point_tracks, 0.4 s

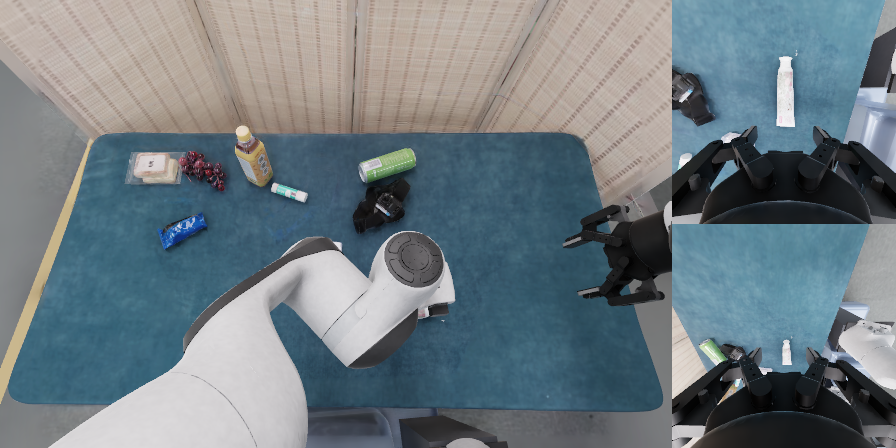R 388 69 574, -27 37 89, 7 93 -37, 70. L 95 161 712, 2 37 93, 9 92 -37, 85. Camera 858, -2 -39 -92
0: (660.5, 242.8, 0.468)
1: (571.2, 241.0, 0.591)
2: (589.1, 295.7, 0.558)
10: (391.7, 293.6, 0.601)
11: (388.1, 332.8, 0.693)
12: (380.5, 279.3, 0.732)

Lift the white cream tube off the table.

0: (670.1, 238.3, 0.476)
1: (576.9, 239.2, 0.597)
2: (596.2, 292.8, 0.562)
10: (412.1, 291.1, 0.627)
11: (406.5, 330.6, 0.717)
12: (397.6, 279.2, 0.758)
